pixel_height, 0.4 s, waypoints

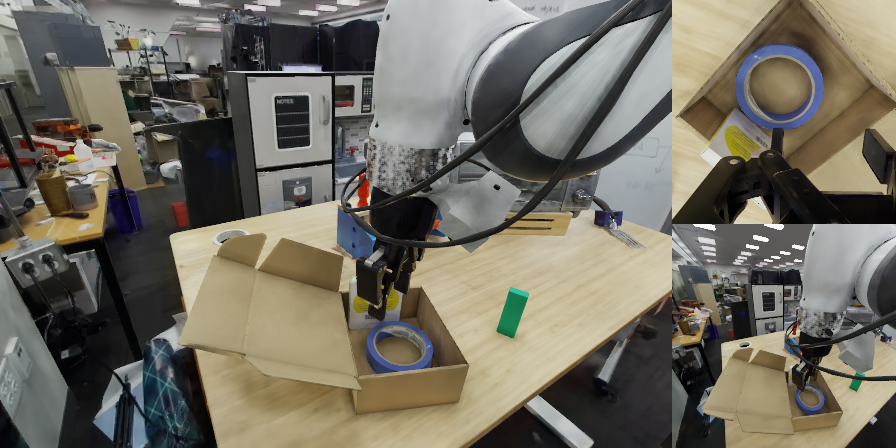R 77 285 343, -1 100 4, -62 2 -79, 58. Camera 422, 1 45 89, 100 -2 0

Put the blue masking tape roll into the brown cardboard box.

R395286166496499499526
